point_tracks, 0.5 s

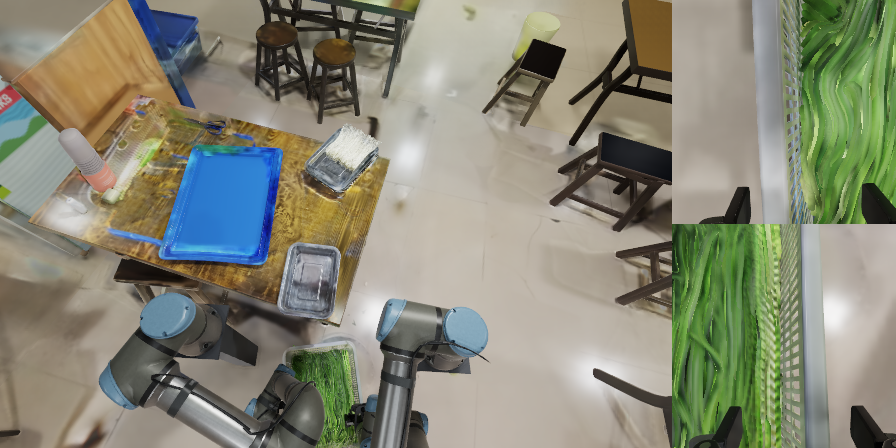R 102 806 1417, -6 11 99, 99 -10 7, 74. L -190 833 1397, -3 37 93, 99 -9 7, 74. Camera 1755, 1 -47 -88
0: (363.5, 424.6, 1.298)
1: (348.7, 412.4, 1.414)
2: (370.3, 409.4, 1.420)
10: (288.1, 425.5, 1.286)
11: (302.3, 418.5, 1.400)
12: (280.1, 421.5, 1.394)

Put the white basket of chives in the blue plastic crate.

0: (362.3, 414.0, 1.314)
1: (348.2, 405.3, 1.428)
2: (369.6, 402.5, 1.434)
10: (287.8, 419.6, 1.297)
11: (301.7, 411.8, 1.413)
12: (279.7, 414.7, 1.407)
